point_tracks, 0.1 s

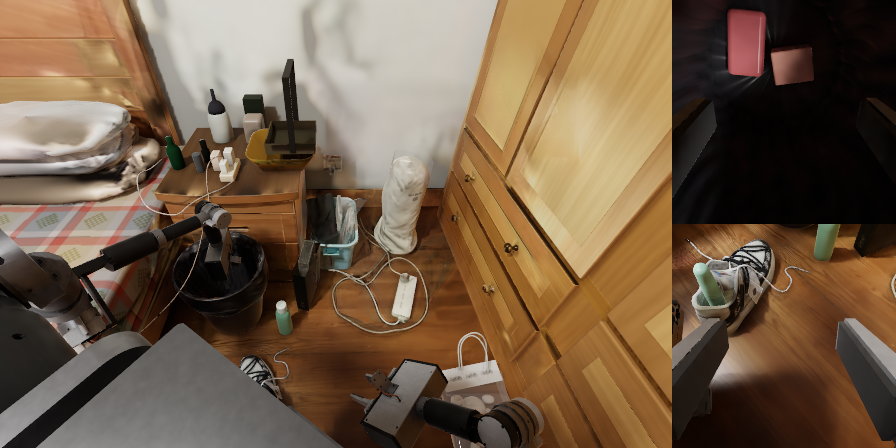R 58 345 673, -55 20 81, 64 -51 57, 44. L -357 178 1065, 0 74 67, 11 66 -74, 58. Base. Head 34 43. Camera 1086, 0 -73 -68
0: (405.3, 402.2, 0.576)
1: (354.4, 400.4, 0.655)
2: (372.6, 375.9, 0.691)
10: (220.1, 252.9, 0.985)
11: (227.2, 287.0, 1.036)
12: (230.5, 268.5, 1.094)
base: (0.000, 0.000, 0.000)
head: (0.601, 0.752)

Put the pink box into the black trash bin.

0: (405.3, 402.2, 0.576)
1: (354.4, 400.4, 0.655)
2: (372.4, 376.0, 0.691)
10: (216.6, 242.8, 0.956)
11: (224.2, 278.4, 1.008)
12: (227.7, 259.7, 1.065)
